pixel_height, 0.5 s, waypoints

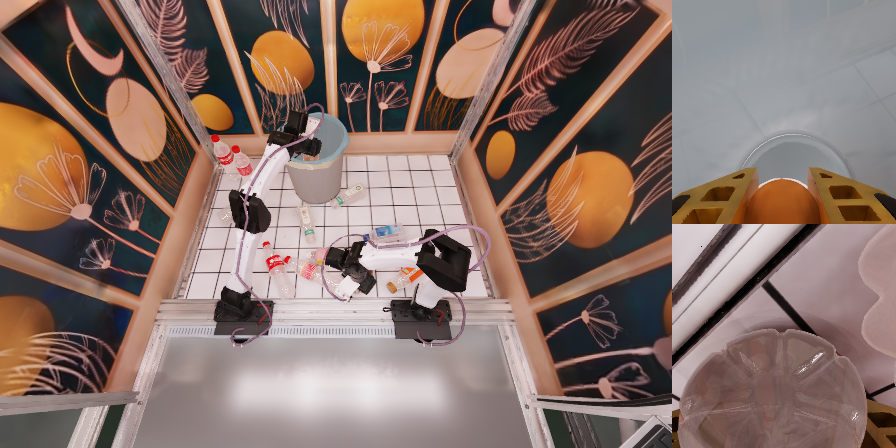R 58 928 311, 7 100 6, -76 2 64, 55. L -110 730 799, 27 68 68, 91 4 -40, 27. Camera 954, -2 86 51, 100 3 0

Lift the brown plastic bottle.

R358282025501500502494 L314148216495501500526
